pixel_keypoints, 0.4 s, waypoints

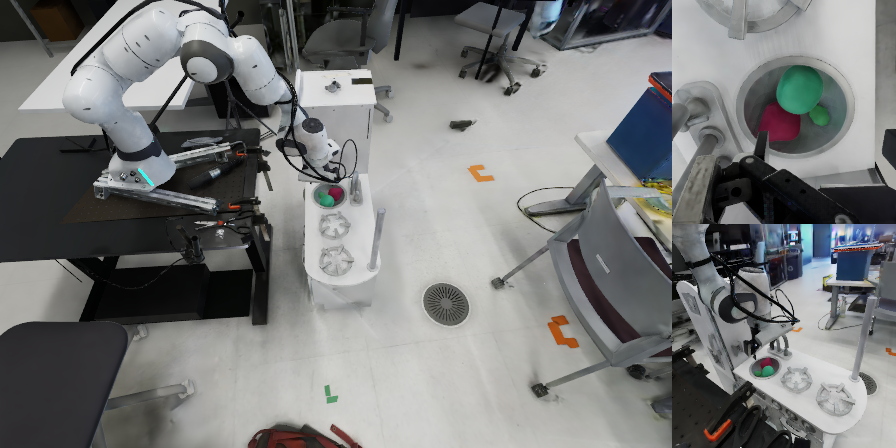R -57 -169 1384, 5 46 89, -99 -9 11, 88. Camera 1137, -1 -60 -80

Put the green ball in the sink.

R485414500500442500475439500
